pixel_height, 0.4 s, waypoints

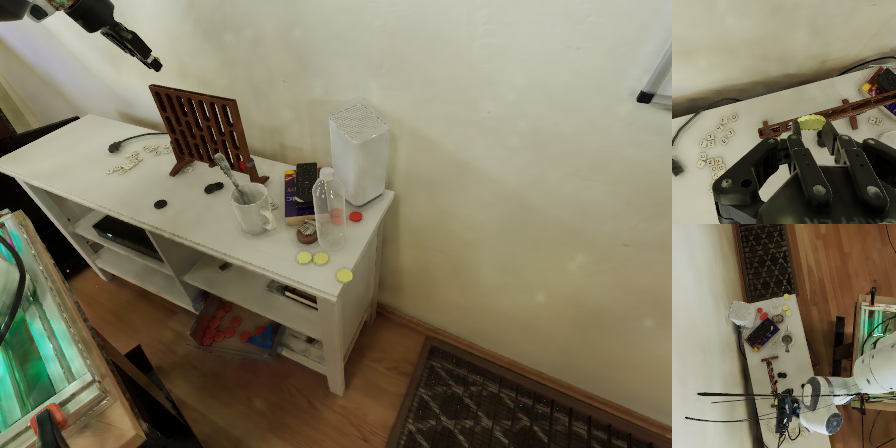R -424 261 799, 35 86 37, 75 -2 -66, 31. Camera 570, -3 70 72, 100 4 0

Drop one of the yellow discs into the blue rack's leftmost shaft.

R148063304509476497470
